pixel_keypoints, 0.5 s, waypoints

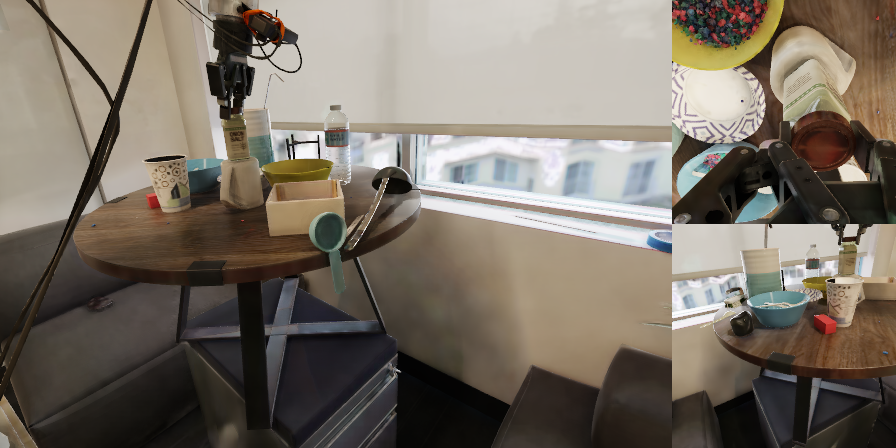R -214 -228 703, -14 90 41, -26 36 -89, 47. Camera 231, -5 -93 -36

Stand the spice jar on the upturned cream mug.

R398239500408333515385338485
